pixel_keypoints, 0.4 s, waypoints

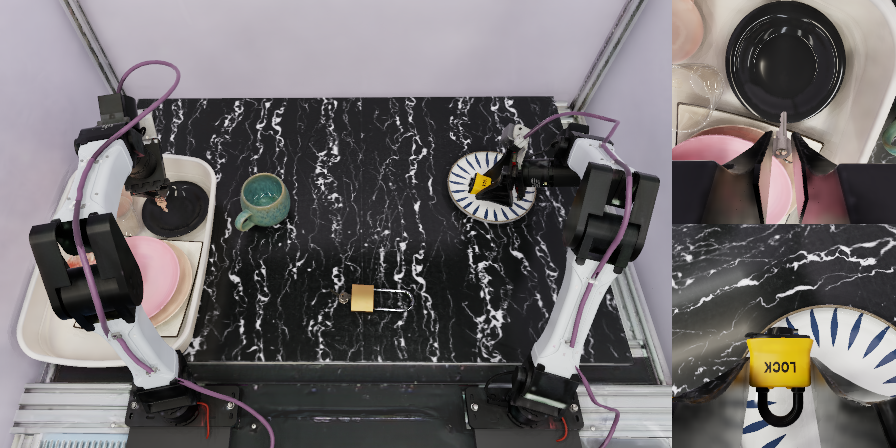R 321 -85 1083, -88 -4 48, 33 -78 53, 47. L -361 -68 1004, -8 9 99, 98 -18 10, 18. Camera 962, -2 -51 -86

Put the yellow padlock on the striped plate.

R704454533646461542648449521 L315453560336463553327466555
